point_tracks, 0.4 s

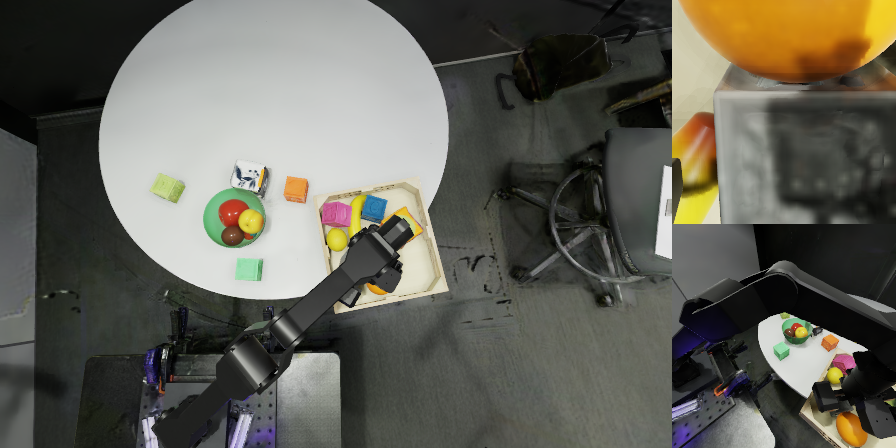R 56 106 800, 0 22 98, -53 83 -19, 77. Camera 870, 0 -21 -98
0: (363.2, 262.4, 0.683)
1: (369.2, 250.9, 0.809)
2: (348.7, 285.0, 0.791)

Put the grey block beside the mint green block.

0: (362.6, 263.1, 0.700)
1: (364.1, 259.1, 0.823)
2: (352.9, 277.5, 0.812)
